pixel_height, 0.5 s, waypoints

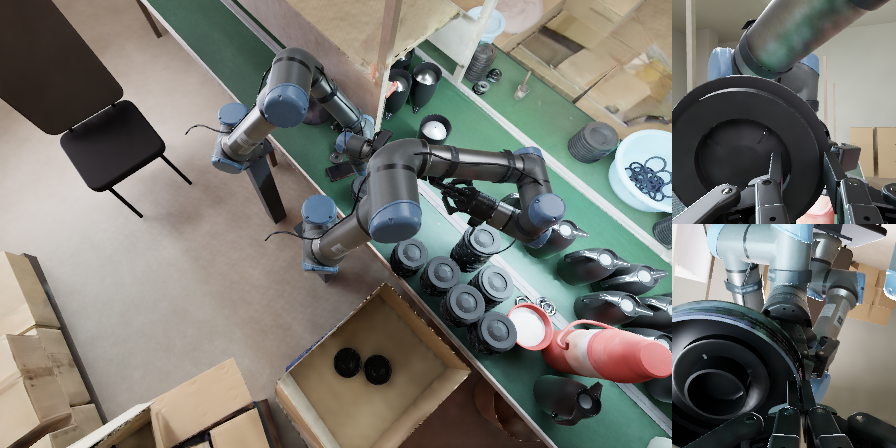R 303 913 466, -83 8 55, -53 22 -82, 3. L 273 911 503, 80 -28 -53, -56 -1 -83, 30. Camera 1361, 0 94 35, 100 0 0

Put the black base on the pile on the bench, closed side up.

R437184448500500500497 L427173450500500500497
